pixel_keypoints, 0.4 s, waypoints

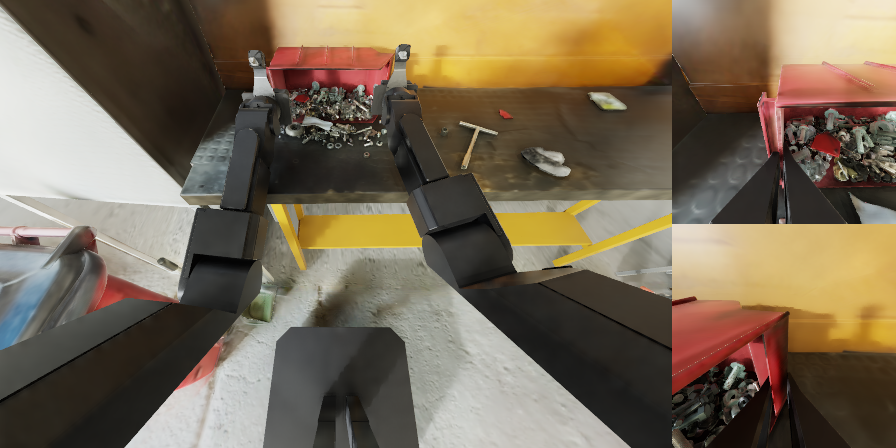R 137 -368 571, -3 -77 64, 100 -3 2, 15. L -152 -327 543, 4 -74 67, 100 3 -2, 2. Base. Camera 370, 0 -50 -87

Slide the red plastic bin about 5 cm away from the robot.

R559323497546296499554295498 L429338509443310508438310508 B507499500
